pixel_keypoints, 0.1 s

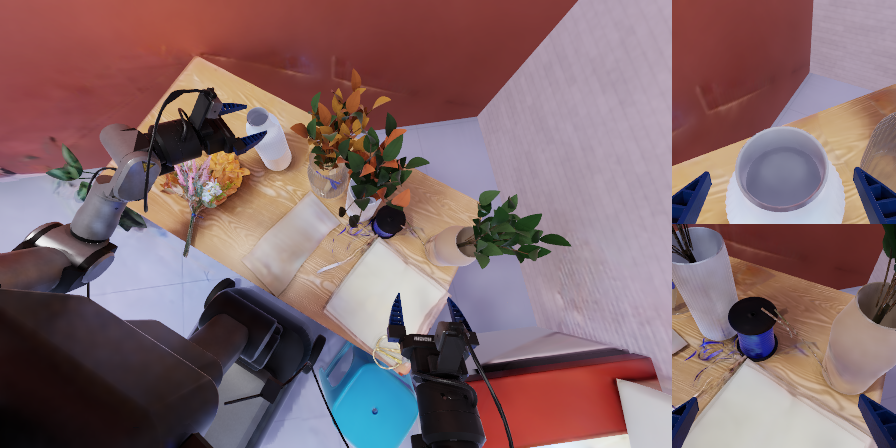R 187 167 561, 7 -67 74, 100 8 -2, 102. L -217 -265 681, 72 -45 53, 61 78 -16, 89. Camera 850, 0 -20 -98

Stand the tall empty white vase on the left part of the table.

L377364510432367510410325508
